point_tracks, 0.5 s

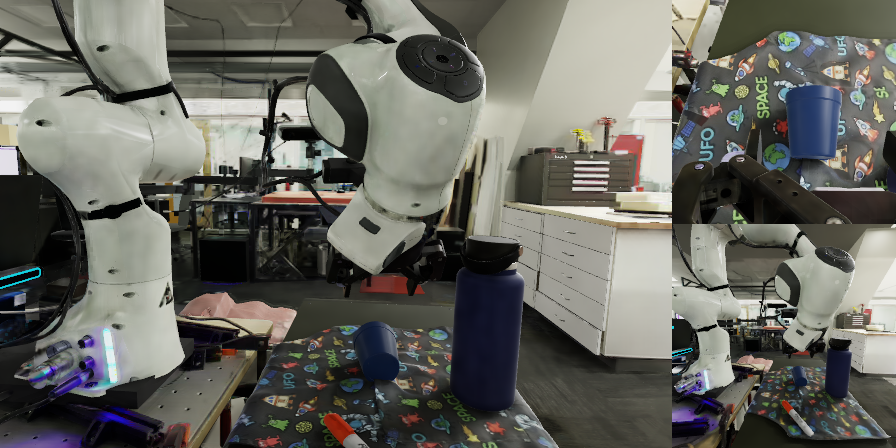R 60 97 549, -5 63 77, 100 -1 8, 88. Camera 318, 2 -99 -12
0: (391.5, 241.4, 0.456)
1: (340.4, 292.1, 0.545)
2: (414.5, 290.1, 0.553)

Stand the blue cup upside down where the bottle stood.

0: (397.3, 294.0, 0.456)
1: (345.2, 324.4, 0.555)
2: (418.3, 323.6, 0.561)
